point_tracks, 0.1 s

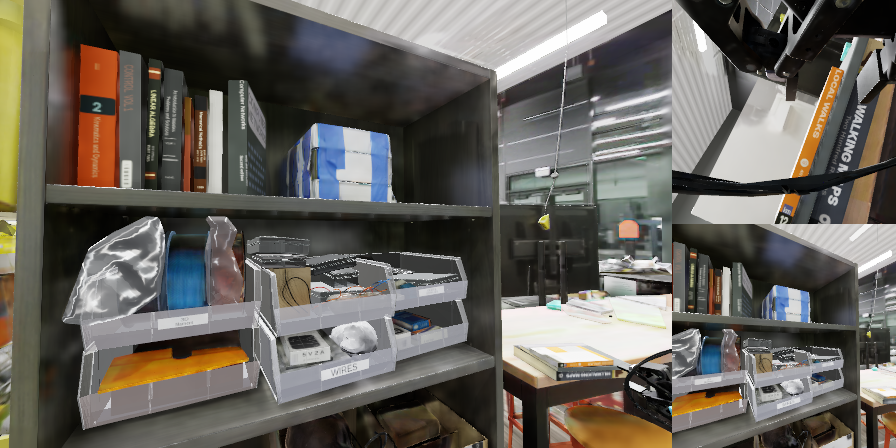R 771 403 714, -15 4 99, 34 94 1, 49. Camera 446, 0 -100 3
0: (694.0, 404.4, 0.596)
1: (623.5, 364.3, 0.714)
2: (632.0, 388.5, 0.715)

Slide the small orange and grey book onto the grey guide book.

0: (697.1, 404.7, 0.591)
1: (625.7, 364.2, 0.710)
2: (634.1, 388.4, 0.711)
